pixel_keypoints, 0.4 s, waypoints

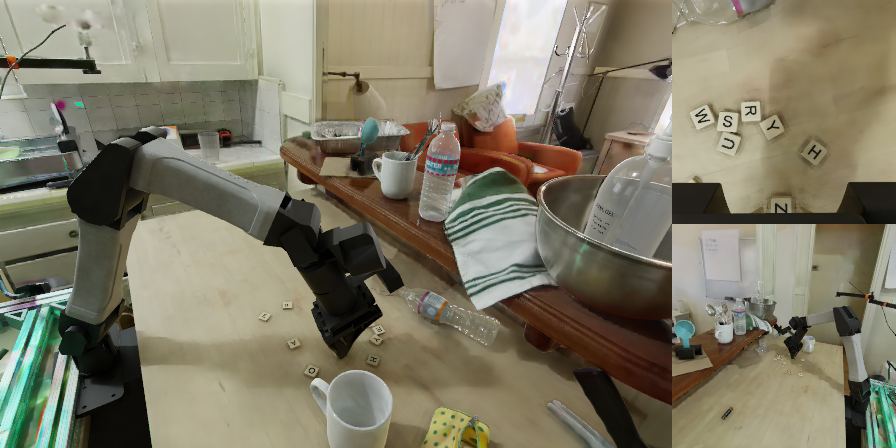R 3 214 595, 38 74 55, 32 45 -83, 31. Camera 488, 3 -88 -47

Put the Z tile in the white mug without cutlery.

R473625507497673503505703511
